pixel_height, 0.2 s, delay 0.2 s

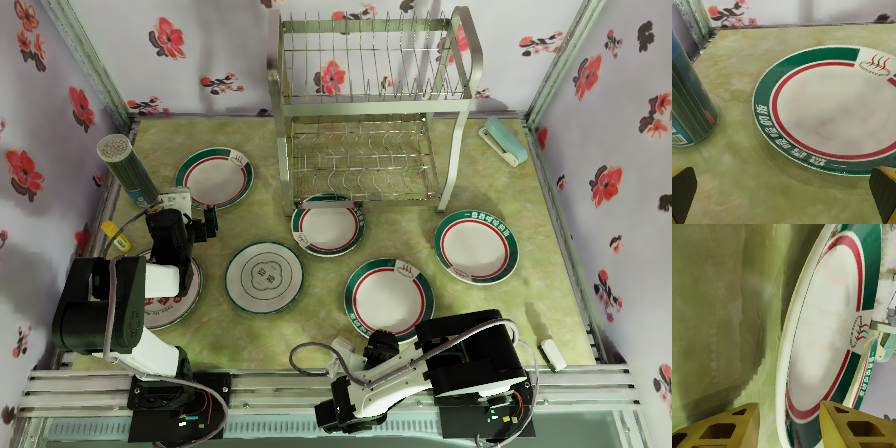R 104 920 259, 21 58 79, 12 -82 56, 30. L -345 869 552, -18 39 90, 98 10 16, 93. Camera 951, 1 86 51, 100 -1 0

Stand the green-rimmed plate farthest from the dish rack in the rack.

R381338027499499504499 L185210082
